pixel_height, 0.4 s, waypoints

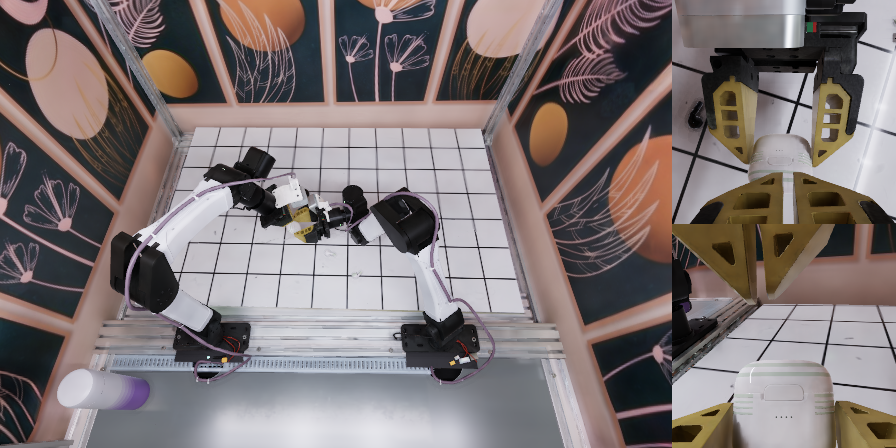R -132 848 474, -97 2 -25, -24 8 97, 45. L -144 783 468, 46 88 11, 27 -2 -96, 0. Camera 947, -2 87 49, 100 2 0

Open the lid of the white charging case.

R295227105506498504486
